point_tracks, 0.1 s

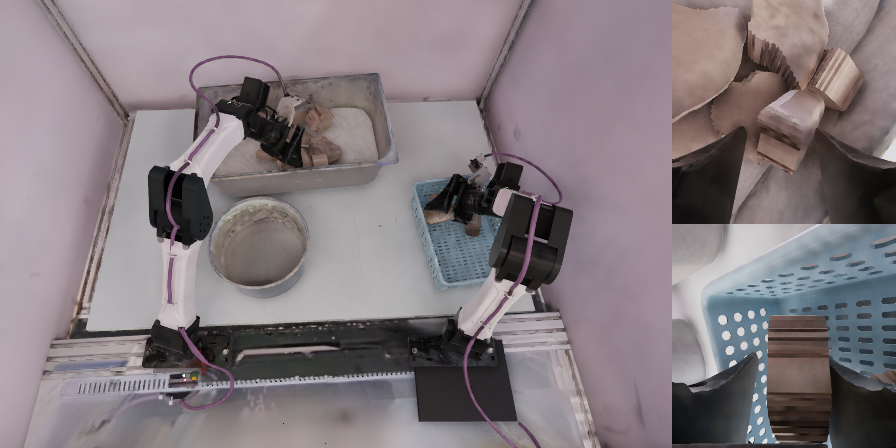R 269 -40 1058, -57 -18 80, 73 33 60, 53. L -117 -179 1049, 58 11 80, 68 48 -56, 63. Camera 966, 1 -46 -89
0: (474.3, 216.1, 0.962)
1: (428.1, 204.0, 1.036)
2: (443.8, 213.8, 1.080)
10: (258.4, 144.3, 0.952)
11: (301.7, 162.9, 1.025)
12: (282.5, 151.0, 1.072)

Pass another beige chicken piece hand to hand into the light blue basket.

0: (472.4, 215.9, 0.964)
1: (426.0, 203.3, 1.036)
2: (441.5, 213.2, 1.081)
10: (257.8, 143.5, 0.948)
11: (299.1, 161.0, 1.026)
12: (284.3, 151.6, 1.062)
